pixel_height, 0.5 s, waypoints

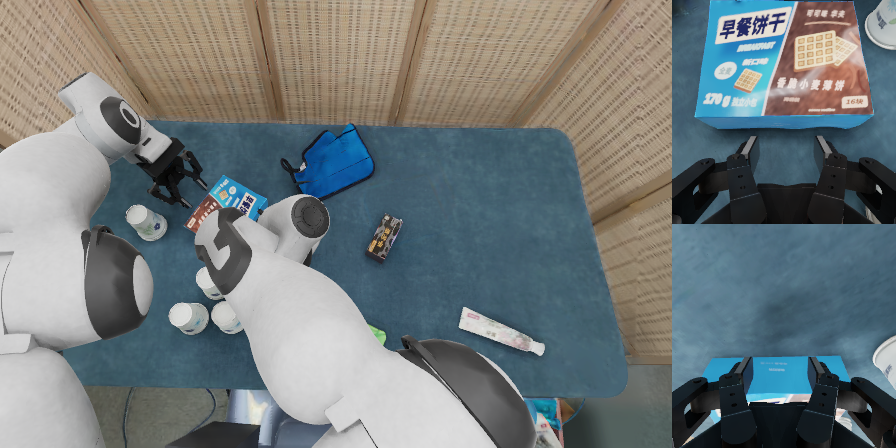R -169 824 294, -43 87 23, -49 -2 -87, 50. L -338 826 395, 41 87 -27, -51 -3 -86, 50. Camera 873, 2 93 36, 100 -2 0

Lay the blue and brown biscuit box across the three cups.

R254229040503503500501 L201199037502499498501
